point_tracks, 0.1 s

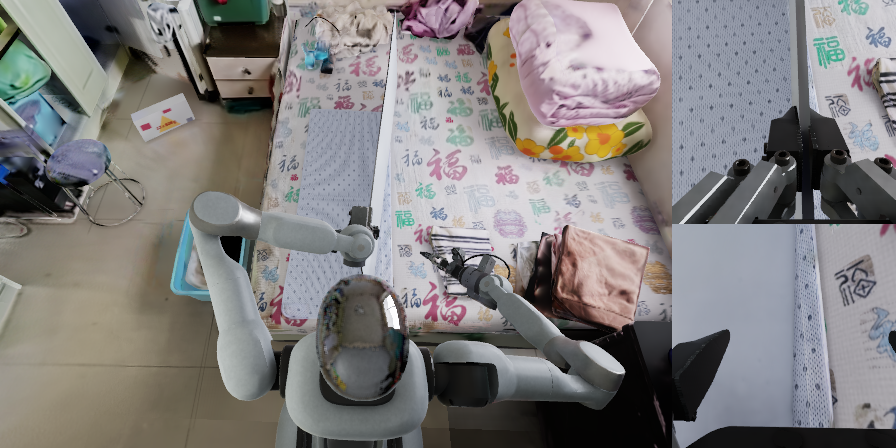R 341 127 1402, -54 -26 80, 66 46 59, 98. L 107 10 1237, 20 -14 97, 98 8 -19, 6. Camera 1620, -1 -49 -87
0: (452.3, 269.4, 1.305)
1: (418.7, 251.3, 1.367)
2: (435.1, 264.2, 1.437)
10: (363.5, 232.9, 1.121)
11: (372.2, 227.3, 1.235)
12: (364.3, 226.6, 1.240)

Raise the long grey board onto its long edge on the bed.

0: (452.2, 269.4, 1.305)
1: (418.7, 251.4, 1.367)
2: (435.0, 264.2, 1.436)
10: (362.1, 234.3, 1.125)
11: (372.8, 229.0, 1.238)
12: (360.7, 227.9, 1.245)
